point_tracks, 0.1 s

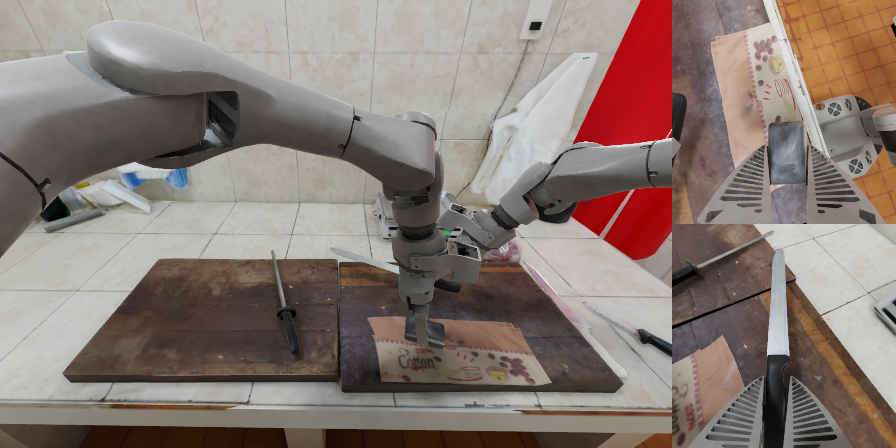R 247 139 727, -42 62 66, 49 -47 74, 28. L 182 216 563, 19 86 48, -30 52 -80, 50. Base. Camera 643, 0 -84 -54
0: (460.5, 250.9, 0.647)
1: (426.0, 281.3, 0.709)
2: (430.3, 270.4, 0.745)
10: (421.0, 284.5, 0.506)
11: (422.7, 342.3, 0.535)
12: (424.2, 314.6, 0.591)
base: (0.000, 0.000, 0.000)

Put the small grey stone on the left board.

0: (460.4, 250.8, 0.647)
1: (427.3, 277.9, 0.720)
2: (429.0, 273.4, 0.735)
10: (421.0, 284.6, 0.506)
11: (423.2, 333.7, 0.552)
12: (423.8, 322.4, 0.575)
base: (0.000, 0.010, 0.001)
